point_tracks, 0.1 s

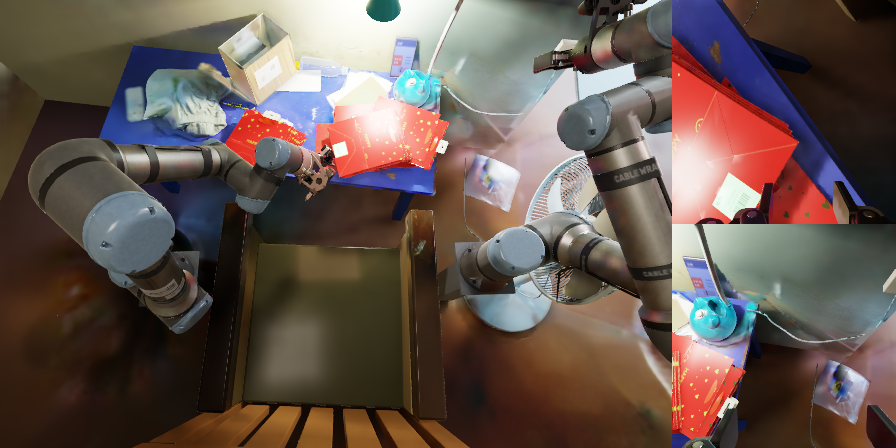R 492 -353 826, -3 -19 98, 100 -5 2, 88. L -29 -167 1128, 40 -1 92, -64 72 28, 45. Camera 1108, 0 -31 -95
0: (592.2, 53.6, 0.708)
1: (530.7, 68.7, 0.825)
2: (577.9, 66.6, 0.827)
10: (308.4, 164.3, 1.018)
11: (320.0, 177.8, 1.137)
12: (333.2, 161.9, 1.119)

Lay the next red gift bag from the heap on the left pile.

10: (321.6, 170.5, 1.051)
11: (331.5, 182.8, 1.170)
12: (344.3, 167.4, 1.152)
